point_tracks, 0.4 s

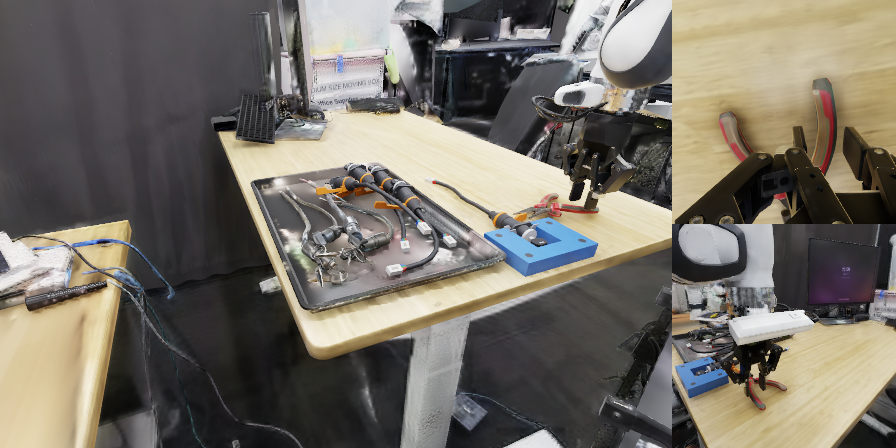R 465 -47 707, 3 87 49, 21 48 -85, 34. Camera 346, -3 -88 -48
0: (603.6, 136.3, 0.647)
1: (572.3, 193.1, 0.730)
2: (594.7, 205.3, 0.684)

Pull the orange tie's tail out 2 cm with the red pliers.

0: (588.0, 124.2, 0.650)
1: (548.1, 179.2, 0.748)
2: (592.9, 198.3, 0.666)
